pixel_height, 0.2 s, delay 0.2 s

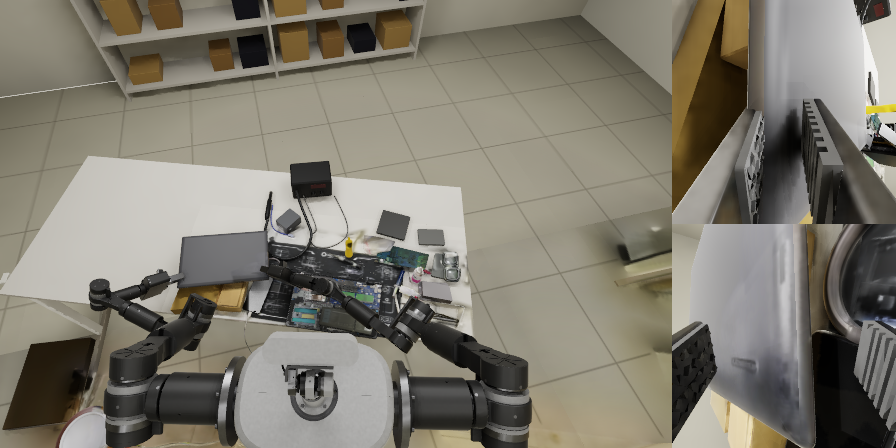R -280 1356 647, -80 43 41, 50 86 6, 60. L -622 1326 610, 65 50 57, 58 -81 6, 15. Camera 1428, 0 84 54, 100 0 0

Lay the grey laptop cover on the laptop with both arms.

R268272070500500500501 L181278101500500500485
